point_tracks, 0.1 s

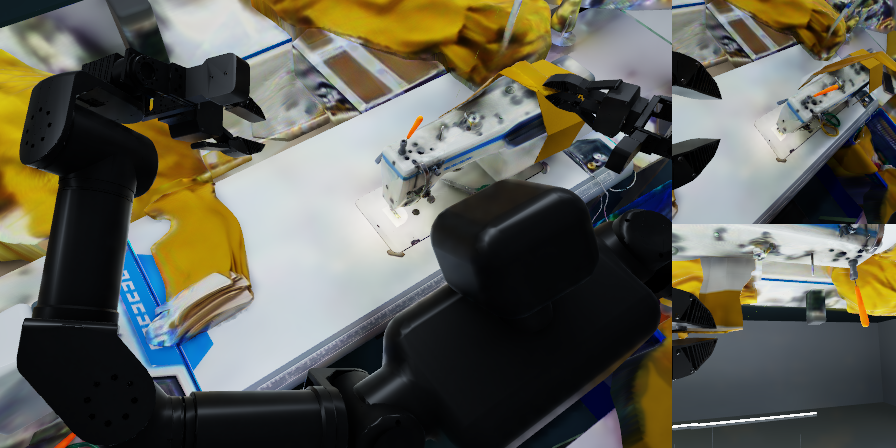R 402 -257 967, -78 -46 42, -7 -61 -79, 8. L -124 -140 790, 52 11 85, 0 99 -13, 37. Camera 1053, 0 -53 -85
0: (616.6, 109.7, 0.916)
1: (549.5, 92.3, 0.978)
2: (553.5, 79.8, 0.956)
10: (195.7, 108.7, 0.688)
11: (254.3, 150.3, 0.786)
12: (254.9, 114.0, 0.794)

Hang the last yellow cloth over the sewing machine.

0: (618.0, 123.4, 0.926)
1: (552.7, 101.2, 0.980)
2: (556.0, 92.8, 0.964)
10: (195.7, 108.8, 0.688)
11: (254.3, 150.6, 0.786)
12: (254.9, 113.8, 0.794)
